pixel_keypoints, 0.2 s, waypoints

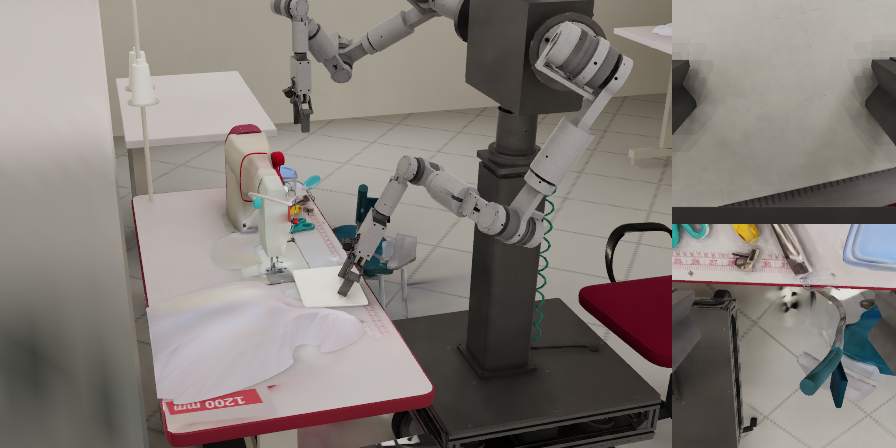R -101 -283 2581, 0 92 38, -28 -37 89, 74. L 14 152 2178, -44 82 37, 1 -41 91, 74. Camera 1028, 0 -92 -40

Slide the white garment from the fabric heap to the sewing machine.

R465296500470363500462350500 L527534501506580501506607501
